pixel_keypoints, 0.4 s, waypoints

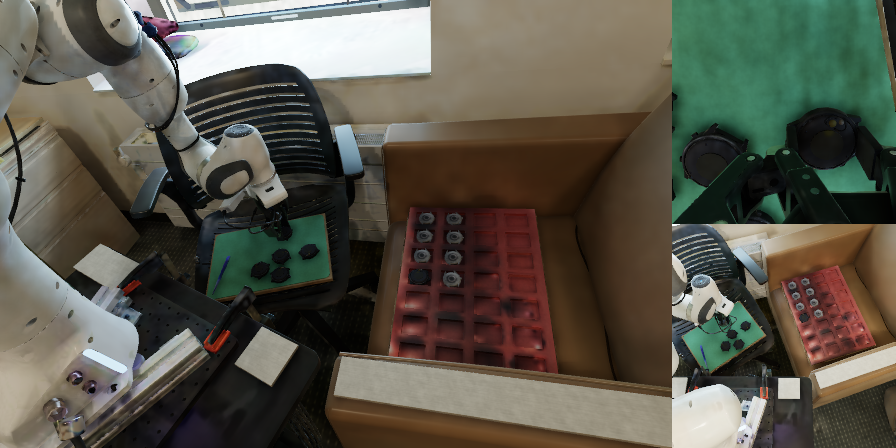R -152 21 1131, 19 68 71, 23 -73 64, 46. Camera 545, -19 -68 -71

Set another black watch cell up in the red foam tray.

R442456432453510448456499426
